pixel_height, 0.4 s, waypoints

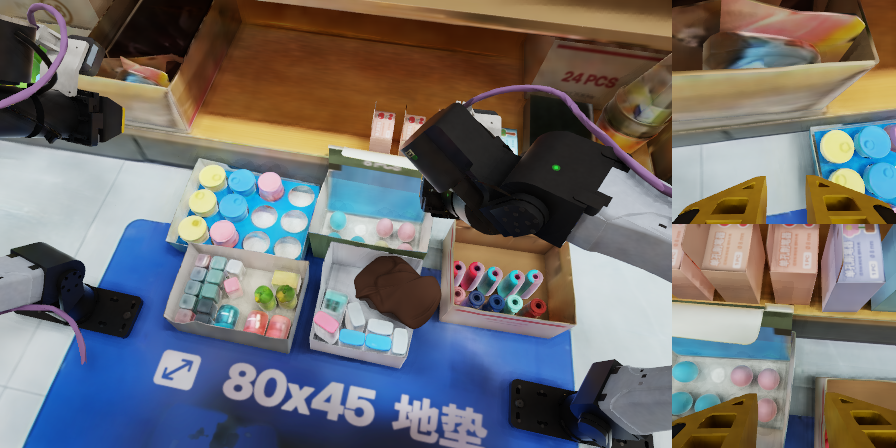R 157 494 327, 3 77 64, 99 4 -9, 29. L -325 476 434, 27 72 63, 95 -9 -30, 15. Camera 703, 0 88 47, 100 0 0

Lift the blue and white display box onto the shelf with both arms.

R342194163492513506501 L163191116470486500499
